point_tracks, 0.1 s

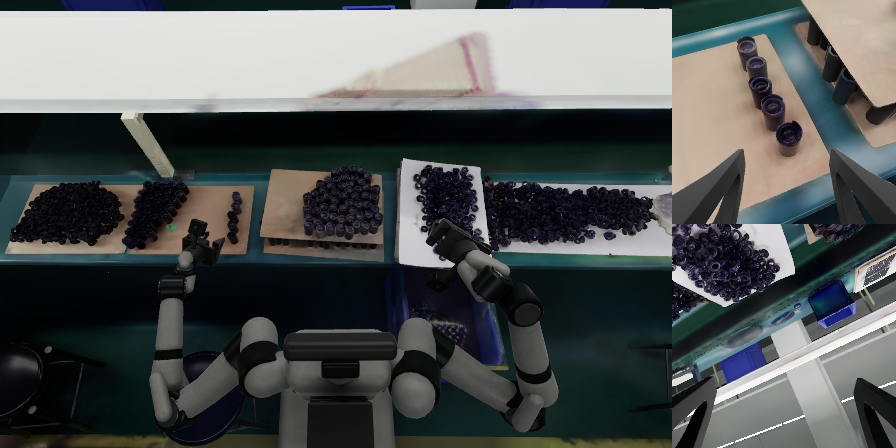R 268 23 872, 1 -40 92, -85 -48 -20, 89. L -380 43 1183, 30 -44 85, 93 32 -16, 53. Camera 1197, 1 -48 -88
0: (468.2, 259.1, 0.762)
1: (470.4, 244.8, 0.883)
2: (433.0, 222.4, 0.861)
10: (190.9, 257.7, 1.081)
11: (225.2, 241.7, 1.177)
12: (204.5, 234.0, 1.188)

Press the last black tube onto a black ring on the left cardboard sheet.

10: (191.1, 257.7, 1.081)
11: (225.9, 241.7, 1.175)
12: (204.9, 233.8, 1.188)
